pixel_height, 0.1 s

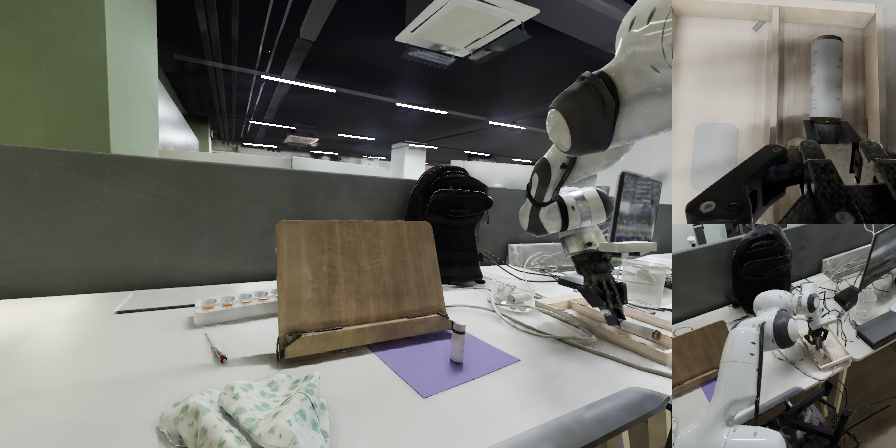R 699 262 628, 14 89 -43, -97 3 -24, 22. Camera 305, 0 10 100, 100 -5 0

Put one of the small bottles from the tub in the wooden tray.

R611323030505502503478
